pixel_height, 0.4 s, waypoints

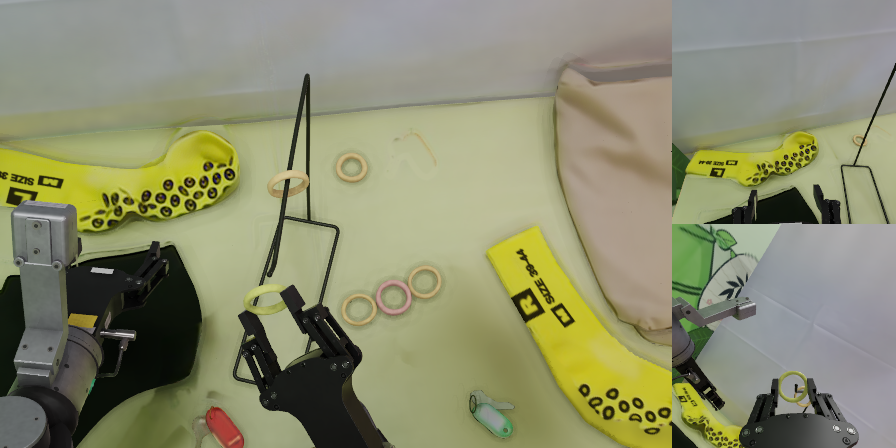R -49 683 178, -50 -33 80, 81 -51 29, 35. L -218 819 276, 6 59 81, 100 1 -8, 70. Camera 983, 0 94 35, 100 0 0

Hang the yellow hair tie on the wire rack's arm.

R280272289500500500489
